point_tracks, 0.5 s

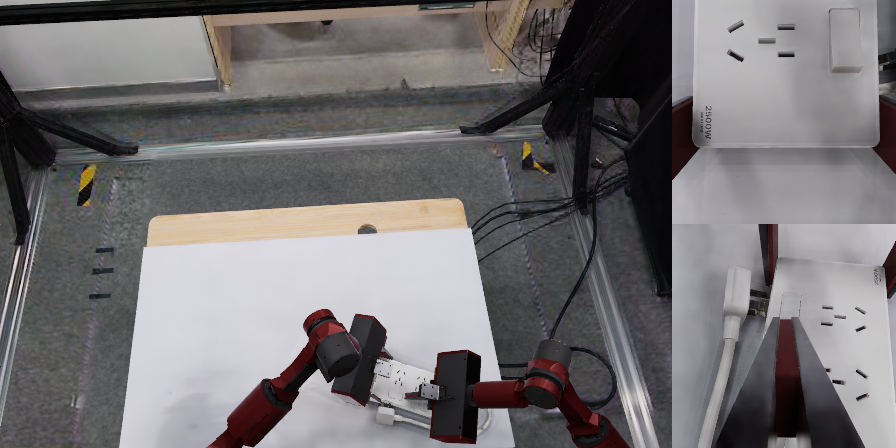R 156 350 1110, -63 26 73, 18 -87 46, 0. L 93 323 1160, 42 52 74, -31 85 -43, 85. Camera 1203, -1 -46 -89
0: (460.7, 395.9, 1.022)
1: (412.8, 402.6, 1.106)
2: (413.9, 392.5, 1.115)
10: (357.9, 357.7, 1.071)
11: (373.3, 402.0, 1.137)
12: (386.8, 353.4, 1.182)

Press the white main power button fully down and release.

0: (512.0, 406.4, 1.015)
1: (460.2, 414.7, 1.097)
2: (460.4, 404.4, 1.106)
10: (357.0, 357.3, 1.072)
11: (372.7, 399.8, 1.140)
12: (385.3, 354.7, 1.182)
